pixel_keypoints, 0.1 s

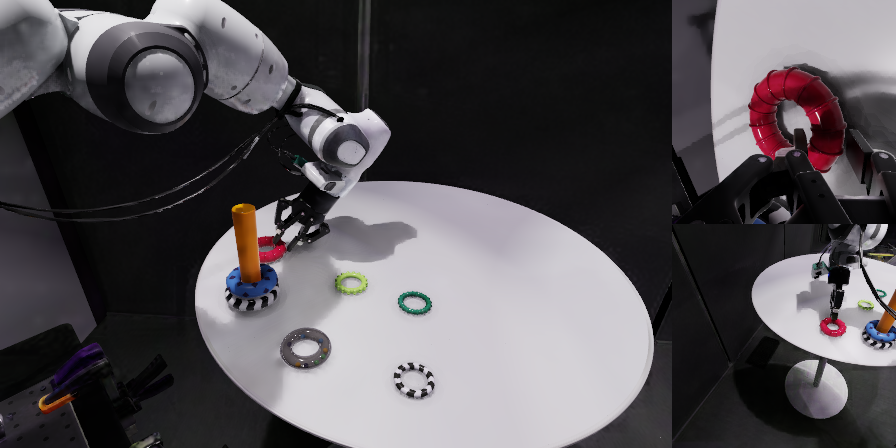R -119 42 892, -61 74 29, 78 49 39, 36. Camera 491, -1 -88 -48

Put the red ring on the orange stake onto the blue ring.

R478473505439525508456539505
